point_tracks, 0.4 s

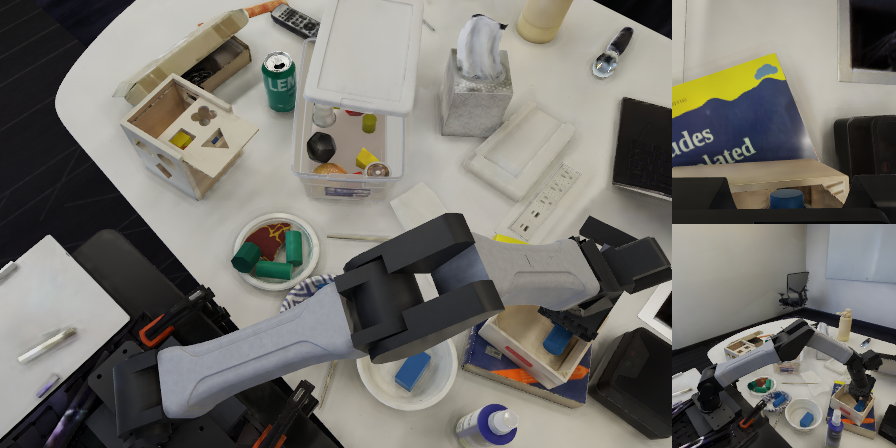R 355 159 776, 42 25 87, 73 48 -49, 27. Camera 836, 1 -46 -89
0: (563.7, 319.9, 0.671)
1: (551.1, 317.8, 0.787)
2: (579.8, 335.4, 0.765)

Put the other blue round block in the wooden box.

0: (563.9, 318.2, 0.668)
1: (547.5, 313.8, 0.787)
2: (584.8, 336.5, 0.758)
